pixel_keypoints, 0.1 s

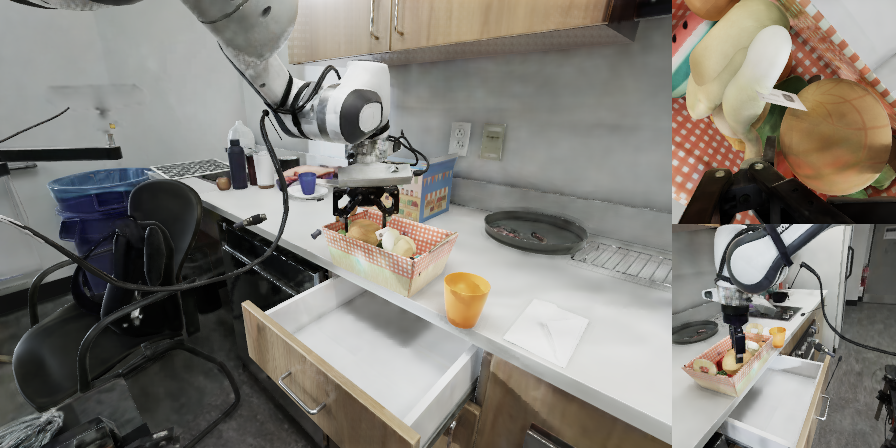R 66 13 755, 3 87 49, -100 3 1, 80. Camera 587, -2 -93 -36

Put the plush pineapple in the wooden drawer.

R529435500548507500508509500
